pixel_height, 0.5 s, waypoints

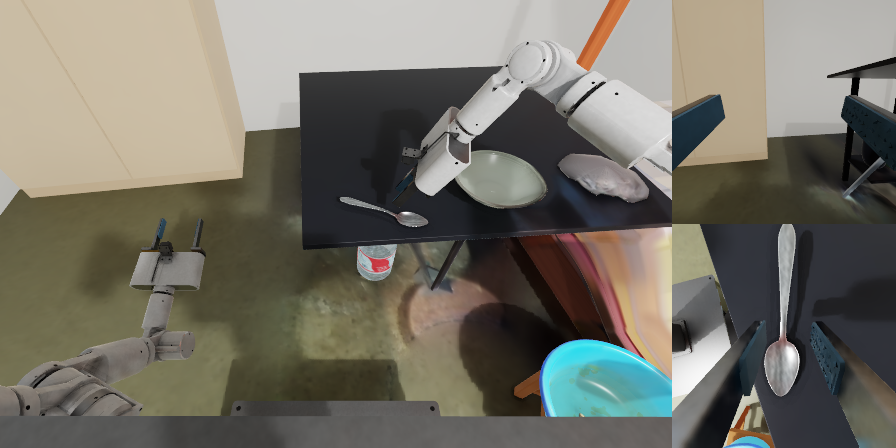R 140 473 506, -42 90 11, 27 0 96, 36. L -425 658 583, 0 -23 97, 100 0 0, 94. Base. Camera 1282, 0 75 66, 100 0 0

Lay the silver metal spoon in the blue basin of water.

R384209756499504501499 L181224624500500500500
